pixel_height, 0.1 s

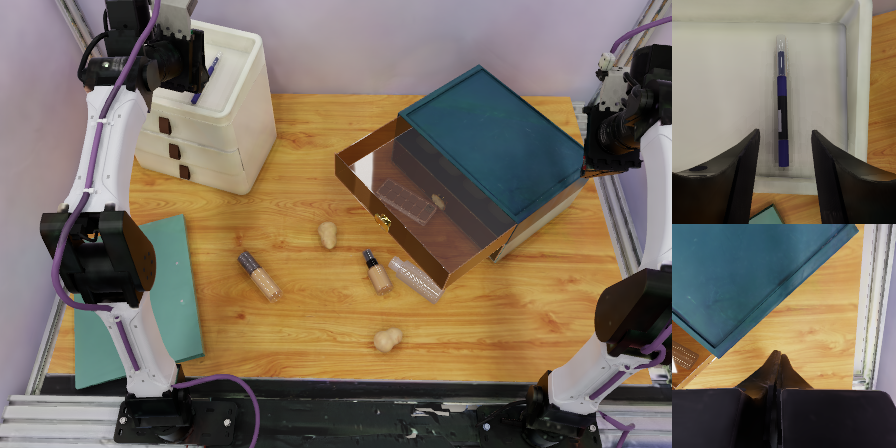R 408 692 511, 4 88 48, 100 0 -8, 0. L -255 662 704, 24 53 82, 96 1 -29, 39. Camera 960, 0 86 51, 100 0 0

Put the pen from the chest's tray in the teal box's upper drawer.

R587169267500500500500 L195065298503497497499
